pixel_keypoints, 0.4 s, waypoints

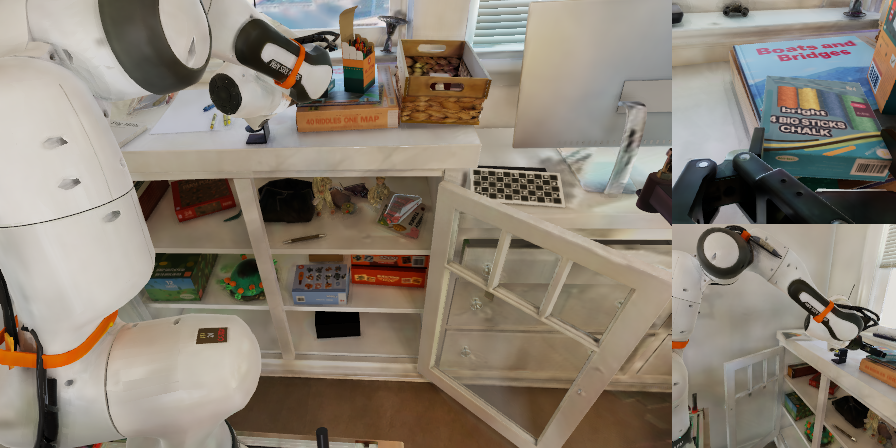R -69 -332 984, 35 -33 88, 93 18 -31, 81. Camera 853, -7 -76 -64

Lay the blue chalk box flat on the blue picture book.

R453302510463297503485299516
